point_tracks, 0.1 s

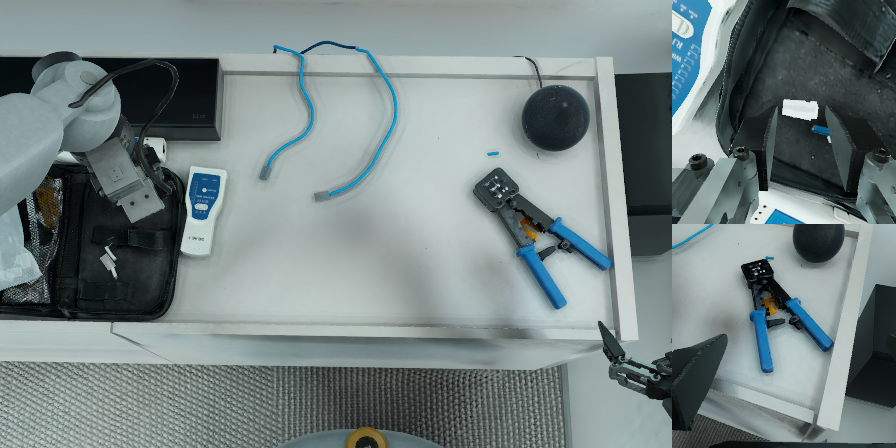R 368 106 935, -24 -63 74, 96 -27 7, 98. L -277 -38 1116, 3 33 94, -87 47 -13, 34. Camera 1091, 0 -27 -96
0: (694.0, 388.3, 0.846)
1: (591.7, 324.7, 0.930)
2: (681.6, 297.4, 0.939)
10: (121.9, 165.5, 1.003)
11: (129.5, 206.8, 1.113)
12: (162.8, 189.8, 1.120)

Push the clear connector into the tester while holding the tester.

10: (117.1, 159.0, 0.980)
11: (124.5, 202.2, 1.090)
12: (161.0, 183.6, 1.097)
